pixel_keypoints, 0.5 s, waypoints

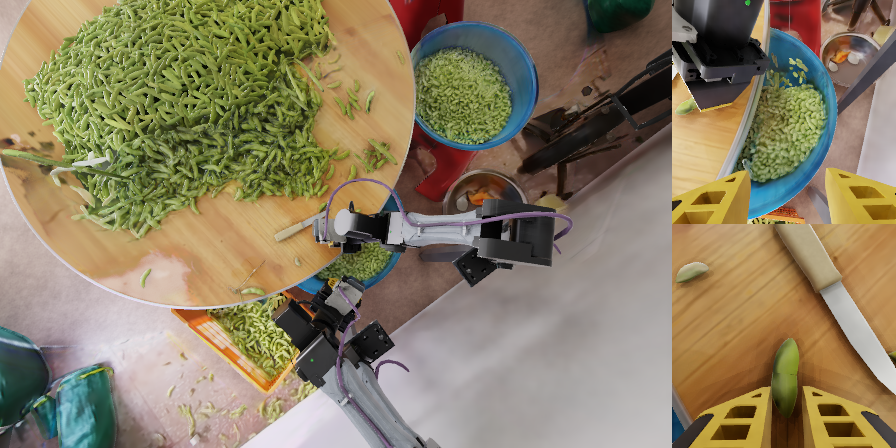R -14 30 942, -63 10 77, -2 -99 12, 13. L 19 154 851, 36 -50 79, 84 54 -4, 40. Camera 958, 0 -10 -99

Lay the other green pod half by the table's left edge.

R560496457523534432520524432 L492636539523590524506571522
